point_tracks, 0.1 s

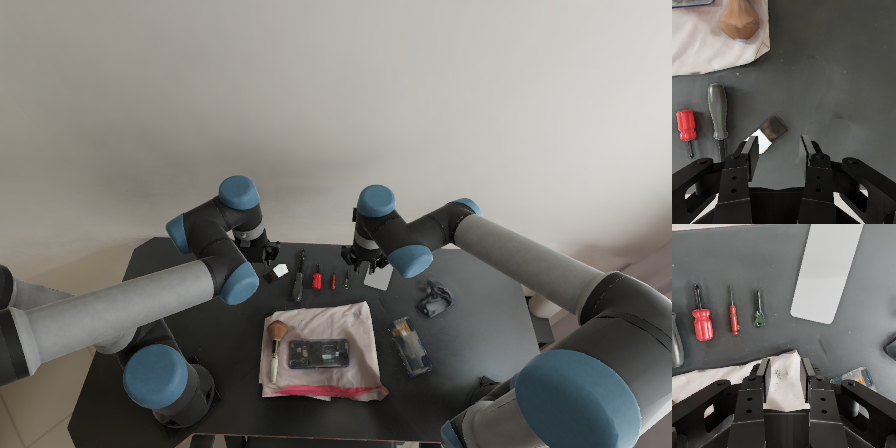R 76 116 1023, -2 57 82, 99 10 -4, 26. L -208 97 1024, -3 57 82, -100 -6 1, 36. Camera 1065, 2 -57 -82
0: (368.8, 243.8, 0.925)
1: (355.8, 267.0, 1.024)
2: (373.3, 268.8, 1.022)
10: (250.7, 235.9, 0.926)
11: (247.2, 259.9, 1.024)
12: (268.0, 261.2, 1.024)

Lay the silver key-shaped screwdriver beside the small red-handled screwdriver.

0: (369.5, 243.3, 0.923)
1: (356.5, 266.5, 1.023)
2: (373.9, 268.3, 1.021)
10: (250.8, 235.9, 0.926)
11: (247.1, 259.9, 1.024)
12: (268.1, 261.2, 1.024)
